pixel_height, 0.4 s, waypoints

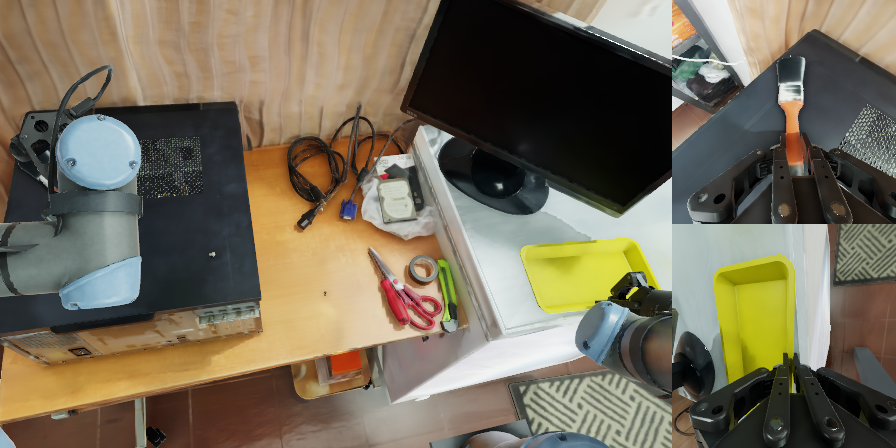R 563 725 280, -6 90 44, 12 44 -89, 6. L -322 650 392, -42 85 32, 60 0 80, 22. Camera 851, 10 86 50, 99 -11 0

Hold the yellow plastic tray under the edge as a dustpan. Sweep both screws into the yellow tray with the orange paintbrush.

R611301151500497501494 L085193226498498496478
